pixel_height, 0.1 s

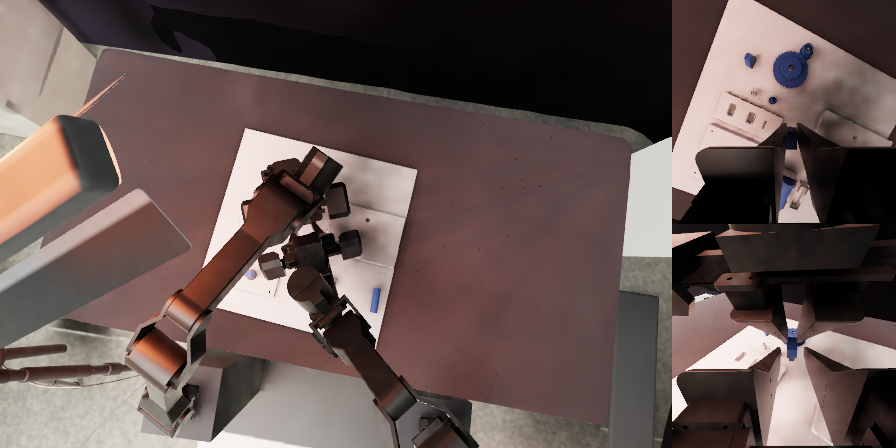R -71 875 158, -25 38 89, 96 1 26, 26. L -79 872 188, -2 97 24, 98 -3 18, 9. Camera 965, -1 98 18, 100 1 0

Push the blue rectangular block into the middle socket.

R307237100500498500501 L299208093500500500494
